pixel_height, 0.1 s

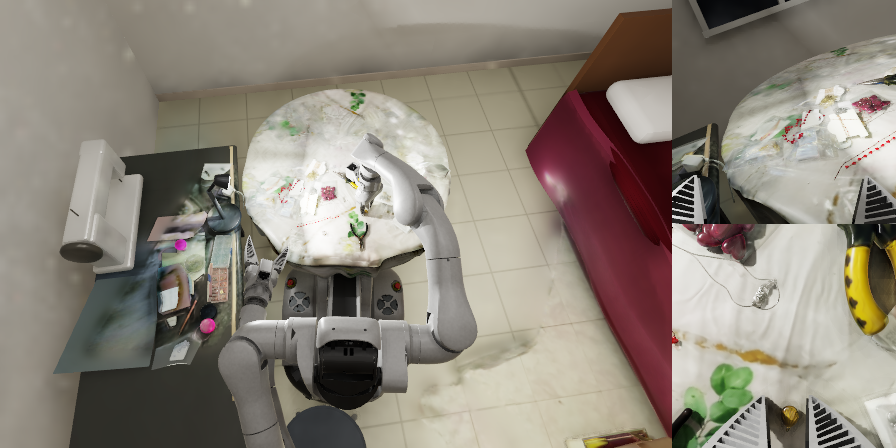R 111 1284 731, -1 100 0, 71 1 71, 29. L -226 1178 535, 2 35 94, 94 31 -14, 119. Camera 1300, 0 89 46, 100 0 0

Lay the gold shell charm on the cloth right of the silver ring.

R365210014500500499501
